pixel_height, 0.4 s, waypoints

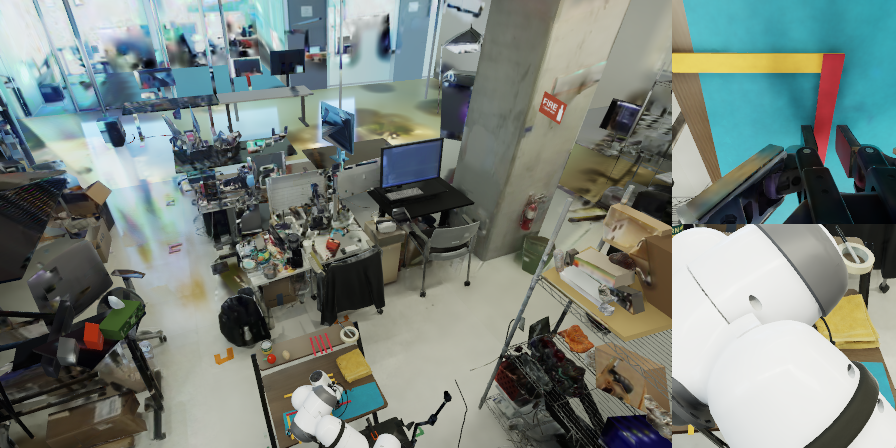R 11 2018 1129, 32 94 11, -34 1 94, 22. Camera 2040, 0 57 82, 100 0 0

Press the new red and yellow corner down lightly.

R335403040494500517501
